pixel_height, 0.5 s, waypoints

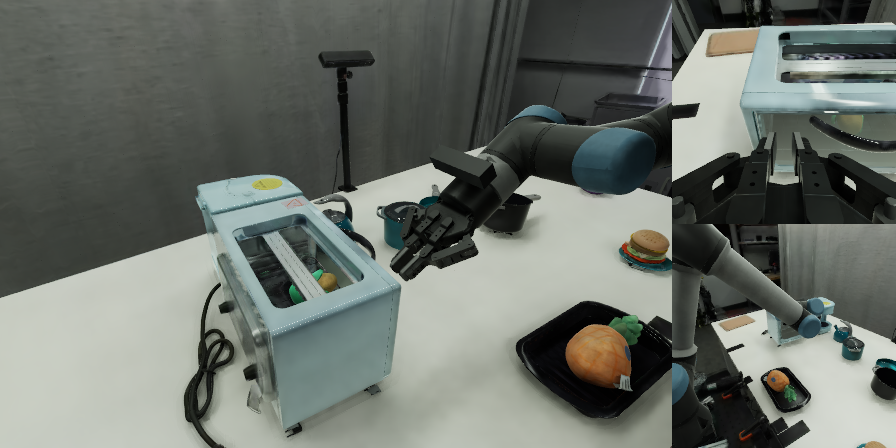R 95 319 422, -72 56 -42, -49 1 87, 16. Camera 508, -1 51 86, 100 2 0

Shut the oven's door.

R421244214500500500559
